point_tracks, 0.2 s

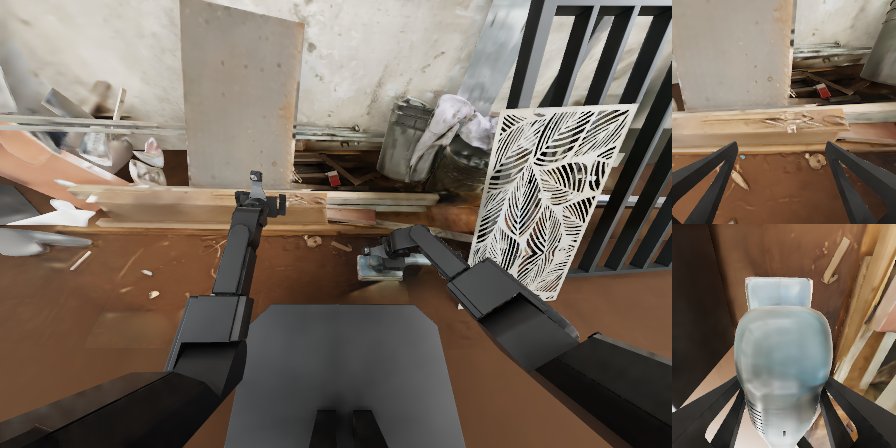R 189 131 697, 0 46 89, 0 -89 46, 69. L -234 -93 634, -7 -47 88, 99 7 11, 99. Base. Camera 939, 0 -50 -87
0: (396.3, 248.2, 0.591)
1: (388.5, 271.4, 0.677)
2: (385.6, 248.0, 0.718)
10: (255.8, 211.1, 0.528)
11: (284.8, 198.0, 0.641)
12: (248.3, 195.1, 0.628)
base: (0.000, 0.000, 0.000)

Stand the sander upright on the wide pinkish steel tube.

0: (396.2, 248.2, 0.591)
1: (387.8, 265.6, 0.687)
2: (386.2, 253.2, 0.708)
base: (0.009, 0.003, 0.000)
